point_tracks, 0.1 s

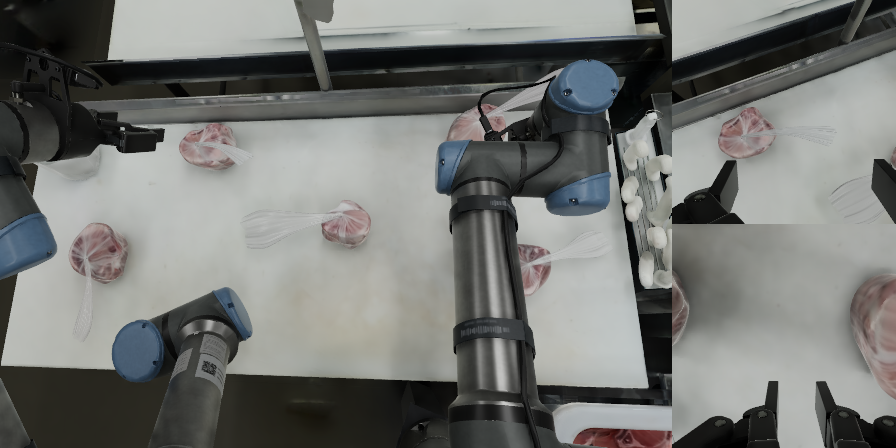R 365 -107 842, 13 23 96, -33 -91 26, 26. L -320 -159 689, 31 -25 92, 91 34 -22, 87. Camera 1004, -13 -22 -97
0: (538.6, 145.6, 0.727)
1: (523.8, 180.4, 0.836)
2: (513.7, 160.4, 0.848)
10: (75.3, 130.2, 0.579)
11: (167.0, 136.3, 0.677)
12: (113.4, 117.0, 0.700)

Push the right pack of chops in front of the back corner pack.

0: (555.6, 185.8, 0.706)
1: (538.3, 216.0, 0.816)
2: (527.6, 194.6, 0.828)
